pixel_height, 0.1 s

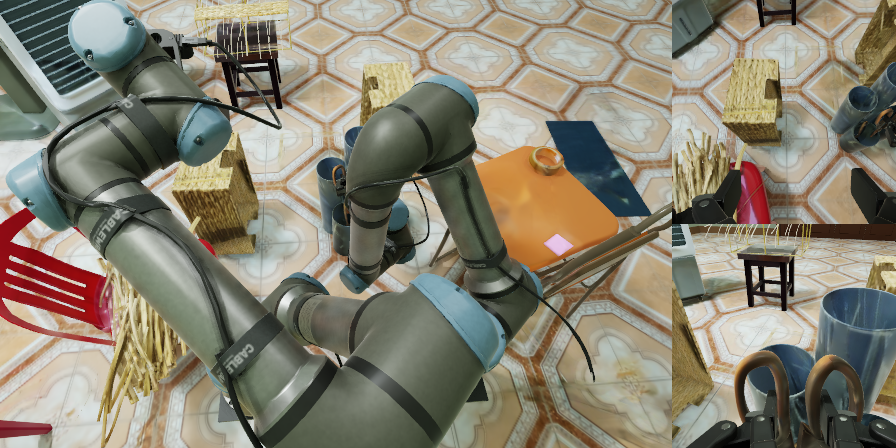R 37 870 754, -31 47 82, 93 -1 36, 35. L -270 491 549, -5 86 51, 100 1 8, 88. Camera 1292, 0 83 55, 100 0 0

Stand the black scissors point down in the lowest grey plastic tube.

R348177415500500500465
